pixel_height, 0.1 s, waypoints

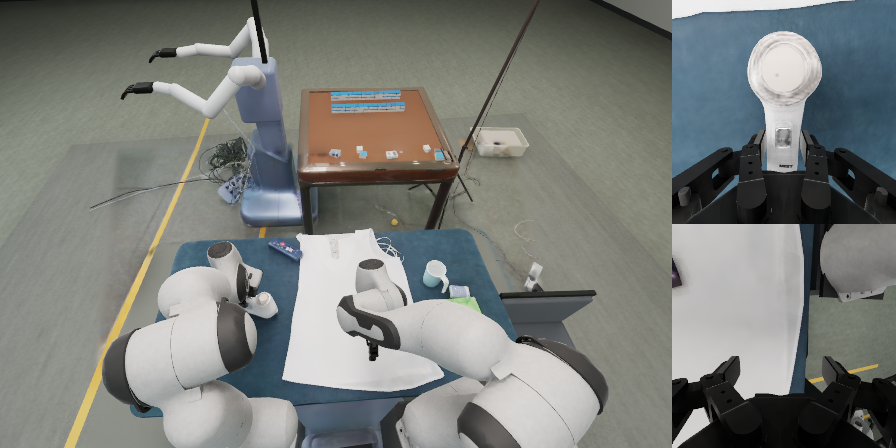R 105 1013 303, 4 92 -39, 7 -40 -92, 85. L -337 1044 485, -1 100 1, -15 0 -99, 36. Camera 1155, 0 78 63, 100 0 0

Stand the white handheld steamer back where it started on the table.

R370347143500500500501 L244298097500503499464
